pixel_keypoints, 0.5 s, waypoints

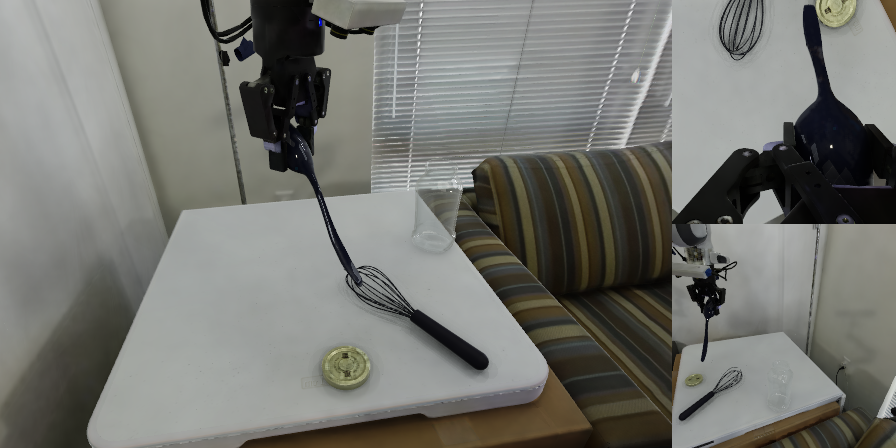R -52 -83 467, -2 86 51, -48 44 -76, 54. Camera 433, -3 -87 -50

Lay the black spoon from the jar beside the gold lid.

R372358408403505386380525453
